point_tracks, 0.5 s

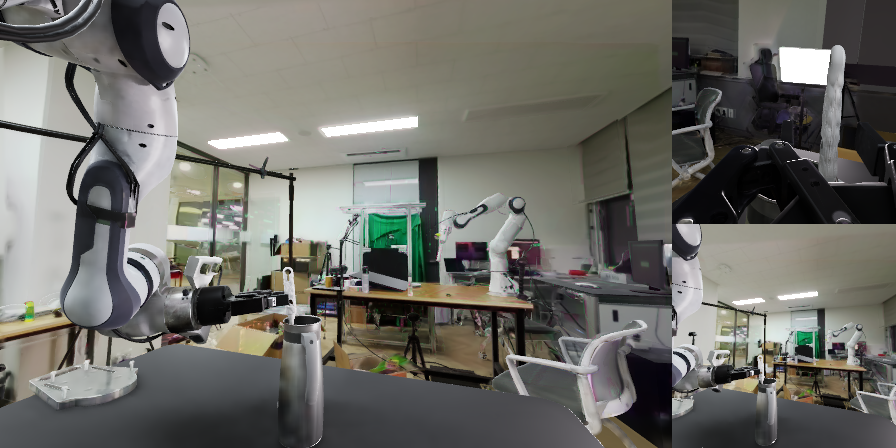R -105 153 567, 99 -8 11, 10 -12 -99, 49. Camera 386, 1 -100 9
0: (225.3, 304.4, 0.554)
1: (286.5, 295.2, 0.602)
2: (283.8, 300.2, 0.533)

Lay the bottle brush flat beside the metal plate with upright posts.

0: (231.2, 300.3, 0.550)
1: (292.3, 292.1, 0.598)
2: (290.4, 296.6, 0.529)
